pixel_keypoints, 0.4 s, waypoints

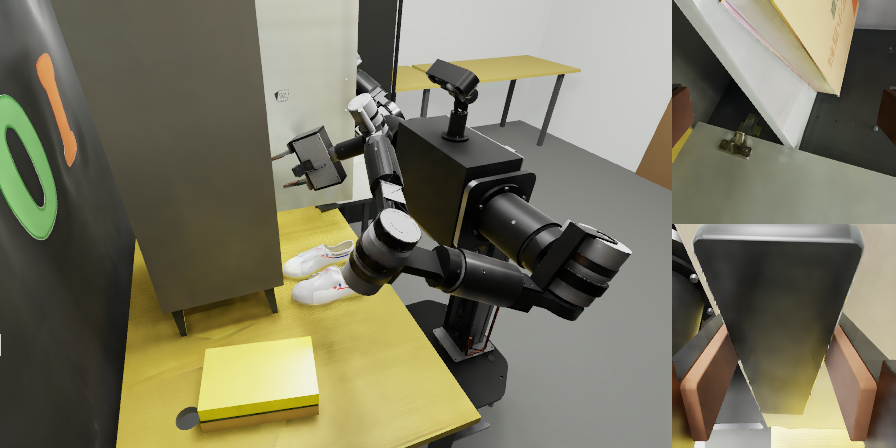R 16 -451 1252, 27 91 -31, -94 18 -27, 30. L -146 -138 1037, -85 20 49, -42 -82 -38, 74. Camera 883, 0 -83 -56

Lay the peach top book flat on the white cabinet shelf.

R509255456519300447507301455 L523405406469405396490457406
